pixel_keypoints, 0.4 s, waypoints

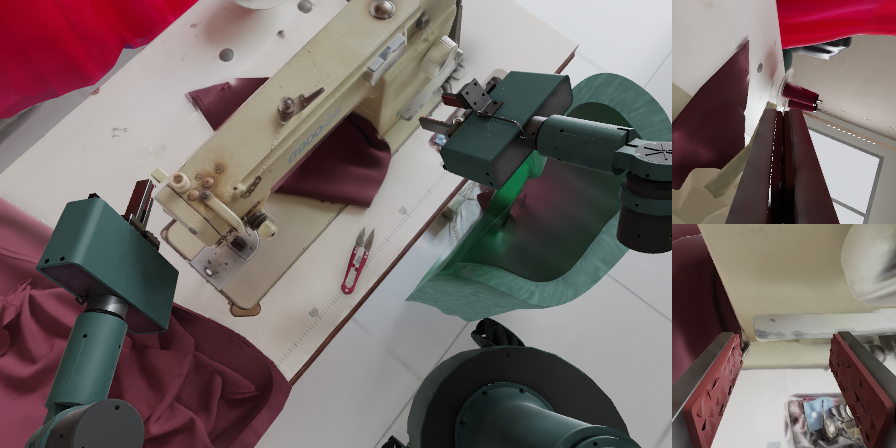R 141 -152 652, -58 -34 74, 66 -72 20, 39. L -224 -37 560, 2 -81 58, -26 -57 -78, 0. Camera 687, 0 -27 -96

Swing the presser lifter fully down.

R679358500589357499618310501 L287565529310428526319444525
